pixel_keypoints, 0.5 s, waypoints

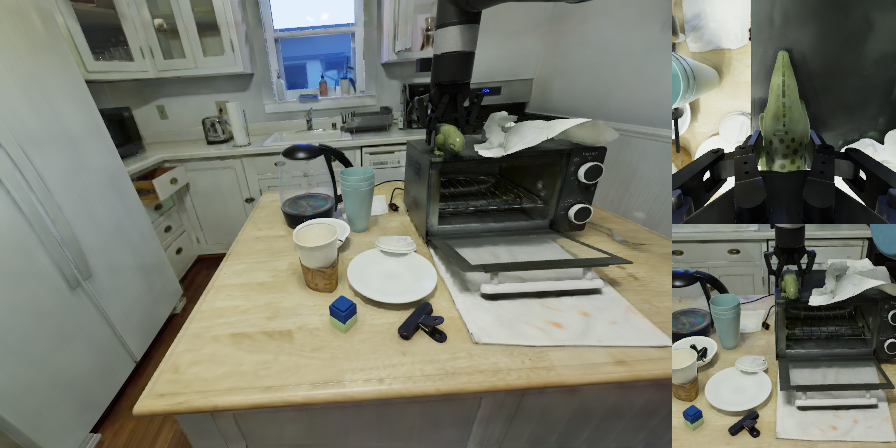R 232 -183 568, 7 88 46, 100 -9 2, 44. Camera 350, -7 -88 -46

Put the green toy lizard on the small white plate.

R610220372598333381607332387
